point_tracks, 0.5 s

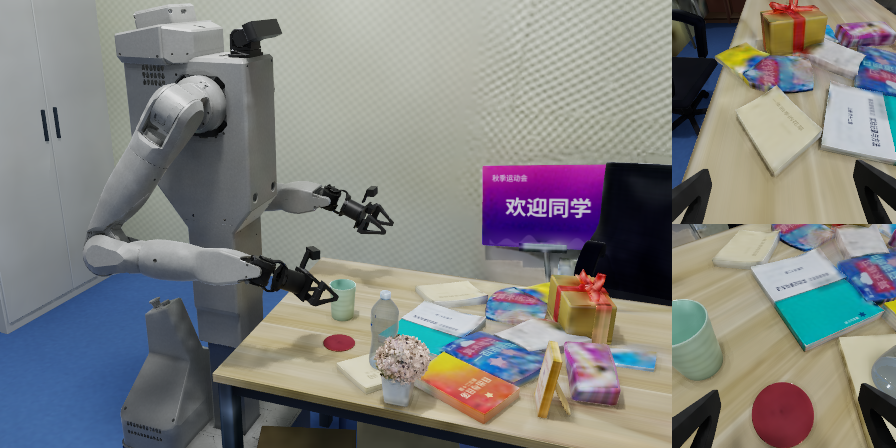R -26 185 1769, 80 30 52, 46 26 -85, 89. L 162 9 2097, 87 45 -19, -35 32 -88, 89. Camera 948, 0 -94 -34
0: (289.6, 280.6, 1.707)
1: (317.8, 285.2, 1.816)
2: (335.6, 299.3, 1.723)
10: (353.6, 210.3, 2.120)
11: (381.4, 232.5, 2.049)
12: (391.1, 221.6, 2.145)

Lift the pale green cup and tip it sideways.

0: (288.5, 272.1, 1.743)
1: (306.8, 277.9, 1.865)
2: (331.4, 289.5, 1.785)
10: (353.4, 210.7, 2.118)
11: (381.1, 233.0, 2.048)
12: (390.9, 222.1, 2.144)
